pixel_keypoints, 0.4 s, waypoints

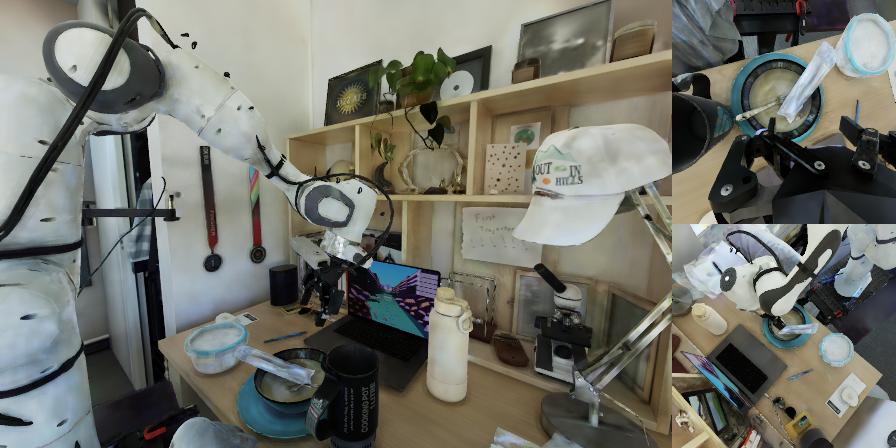R -64 227 667, -38 92 10, -50 -29 81, 88. Camera 500, -1 -99 -12

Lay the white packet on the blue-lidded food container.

R446615493420697497433652531
